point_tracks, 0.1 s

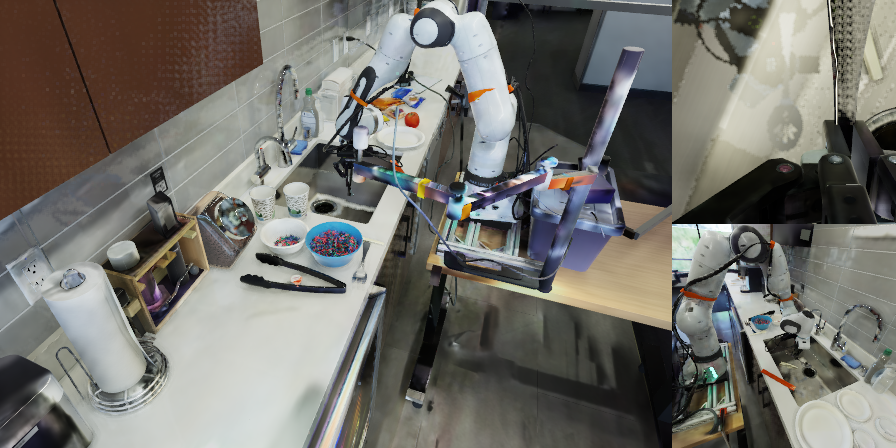R 50 -165 1673, -3 87 49, -100 1 -8, 9. Camera 868, 0 -80 -60
0: (349.8, 154.3, 1.615)
1: (352.2, 182.9, 1.674)
2: (344.9, 182.9, 1.672)

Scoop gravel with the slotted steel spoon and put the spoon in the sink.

0: (351.0, 160.9, 1.663)
1: (352.6, 187.6, 1.729)
2: (347.6, 187.6, 1.729)
